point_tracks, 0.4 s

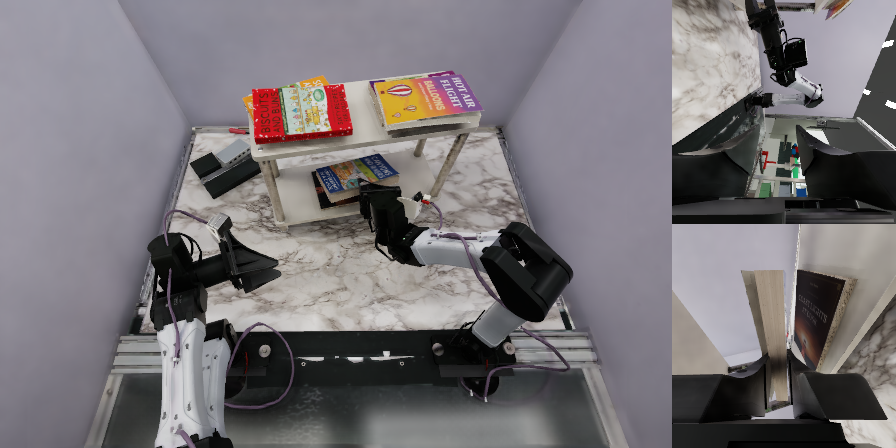R 76 -100 853, -6 -71 70, 6 70 71, 23. L -131 86 654, 91 -32 27, 7 -52 -85, 55. Camera 851, 0 -49 -87
0: (369.8, 217.7, 0.768)
1: (364.0, 180.4, 0.837)
2: (364.0, 193.0, 0.868)
10: (213.7, 286.9, 0.621)
11: (270.6, 257.6, 0.622)
12: (274.2, 272.5, 0.686)

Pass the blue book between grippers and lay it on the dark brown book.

0: (367.1, 224.0, 0.814)
1: (359.7, 190.6, 0.888)
2: (359.6, 195.9, 0.903)
10: (213.8, 287.0, 0.622)
11: (270.6, 257.7, 0.622)
12: (274.3, 272.6, 0.686)
